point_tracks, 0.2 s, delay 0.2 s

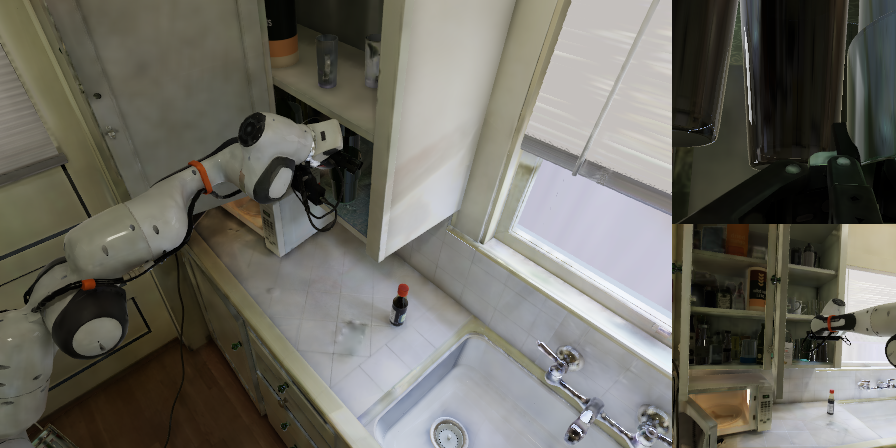R 52 -151 1032, 61 8 79, -65 -52 56, 8. Camera 1098, 0 -74 -68
0: (326.5, 154.1, 0.938)
1: (360.4, 166.7, 1.024)
2: (352.9, 161.8, 1.040)

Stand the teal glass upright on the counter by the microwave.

0: (307.6, 161.7, 0.913)
1: (343.2, 173.6, 1.001)
2: (337.9, 169.9, 1.012)
